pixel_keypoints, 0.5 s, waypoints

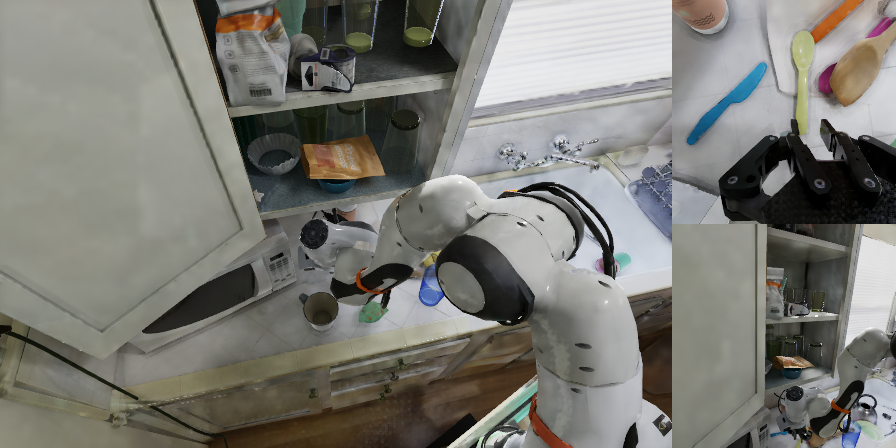R 27 141 1099, 22 34 91, 74 55 -39, 33. Camera 1046, 0 -57 -82

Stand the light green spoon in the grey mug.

R503561547507567541517579544
